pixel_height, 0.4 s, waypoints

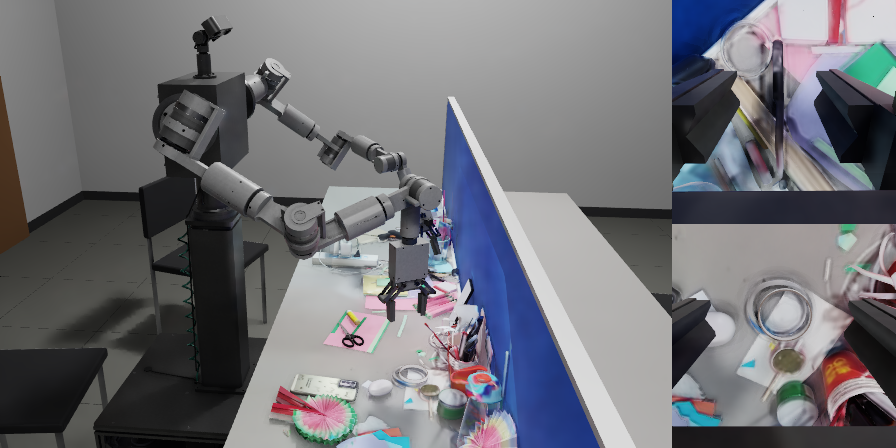R 179 757 1388, 0 100 1, 93 -1 36, 74. L 331 827 1966, 31 87 -39, -78 -1 -63, 45. Camera 917, 0 34 94, 100 0 0

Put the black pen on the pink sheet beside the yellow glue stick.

R405317159500500500501 L433262063499500499477
